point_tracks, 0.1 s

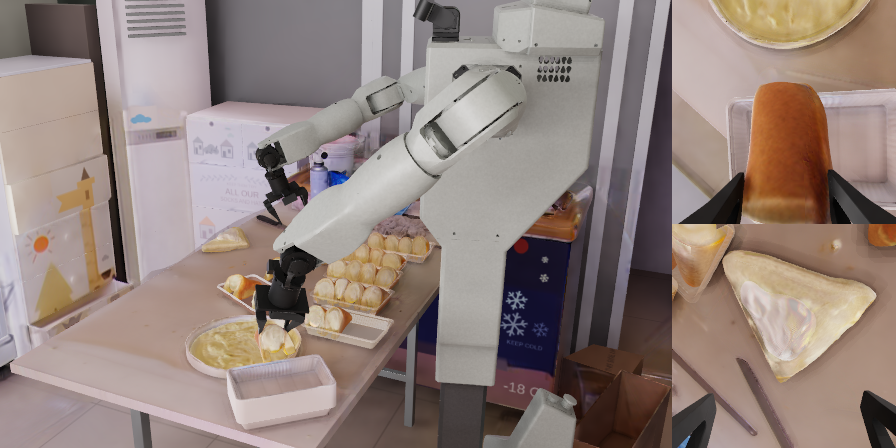R -134 -28 2274, 35 84 42, -89 44 -14, 88. L -128 213 1486, -26 75 60, 95 9 29, 50. Camera 903, 0 -94 -34
0: (278.3, 181.9, 2.224)
1: (308.5, 207.6, 2.282)
2: (277.4, 222.8, 2.266)
10: (285.8, 287.1, 1.413)
11: (289.7, 329.3, 1.496)
12: (256.1, 327.5, 1.476)

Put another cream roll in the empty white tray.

0: (277.4, 181.5, 2.223)
1: (308.0, 206.8, 2.281)
2: (276.6, 222.5, 2.266)
10: (282.7, 292.8, 1.410)
11: (285.6, 334.5, 1.493)
12: (252.7, 332.9, 1.472)
